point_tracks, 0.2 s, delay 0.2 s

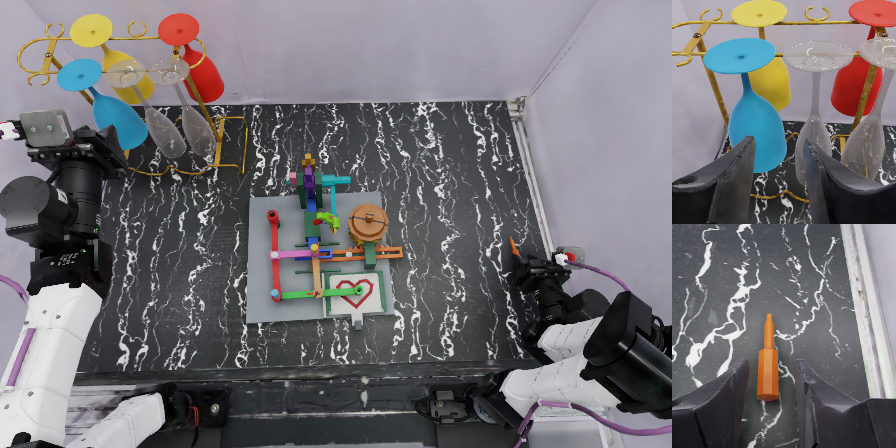R 437 76 838, -2 -81 59, 100 -3 0, 34. L -390 -153 589, -14 -95 29, 99 -11 10, 36. Camera 839, 1 -37 -93
0: (542.6, 305.6, 0.768)
1: (512.7, 257.1, 0.838)
2: (535.8, 256.5, 0.838)
10: (92.6, 198.3, 0.555)
11: (114.9, 128.6, 0.592)
12: (78.7, 131.4, 0.586)

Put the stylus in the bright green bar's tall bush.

0: (541.8, 302.7, 0.773)
1: (512.3, 254.5, 0.842)
2: (535.6, 253.8, 0.842)
10: (89.3, 198.4, 0.603)
11: (105.0, 128.4, 0.619)
12: (70.4, 130.7, 0.615)
